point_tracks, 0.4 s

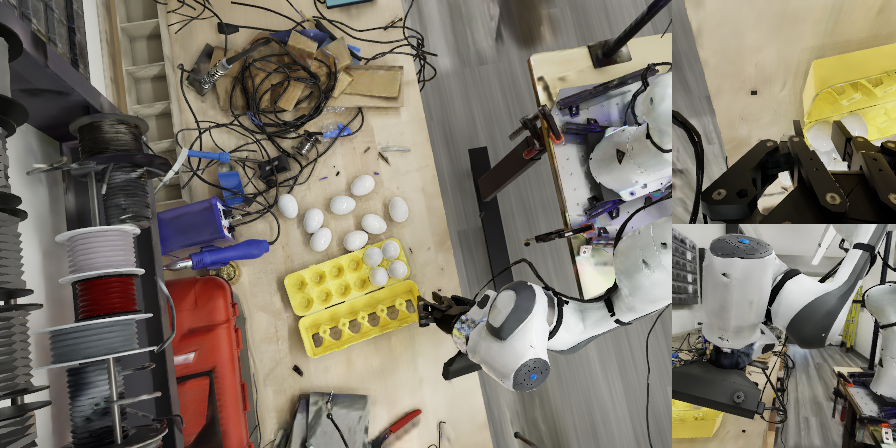R 208 170 1161, -33 -23 91, -94 18 -29, 34. Camera 1263, 0 -16 -99
0: (457.6, 320.9, 1.051)
1: (439.0, 296.7, 1.169)
2: (417.8, 302.1, 1.153)

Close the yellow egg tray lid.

0: (450.6, 319.1, 1.083)
1: (433.6, 296.1, 1.201)
2: (412.7, 301.4, 1.186)
